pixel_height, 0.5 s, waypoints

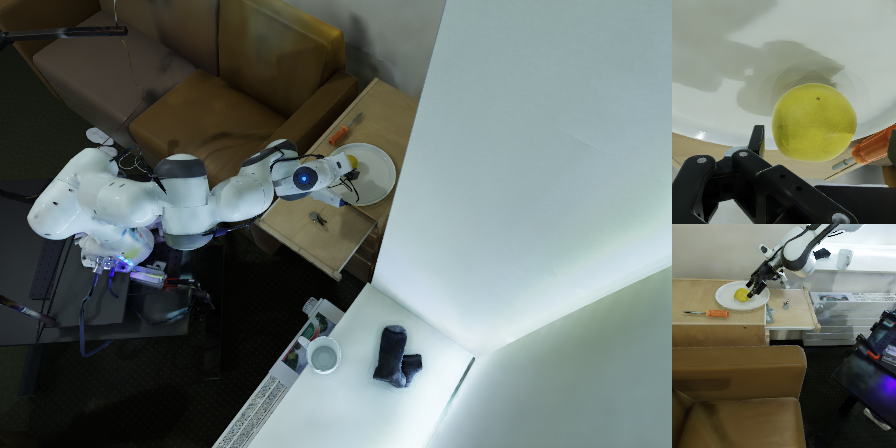R 18 1261 878, 33 71 62, -88 0 47, 88. Camera 1354, -1 89 46, 100 1 0

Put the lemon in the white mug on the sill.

R347166082500501499501
